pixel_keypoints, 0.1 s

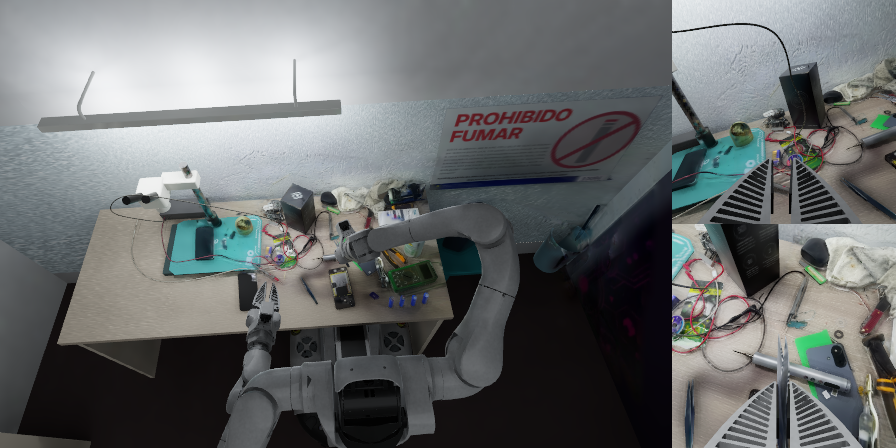R 24 104 1391, -16 14 98, 92 -35 20, 10. L -222 208 1274, -3 -59 81, 97 19 18, 18. Camera 1367, -2 -53 -85

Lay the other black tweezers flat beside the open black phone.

R510544503501549503506546502 L429636500440595501426592499
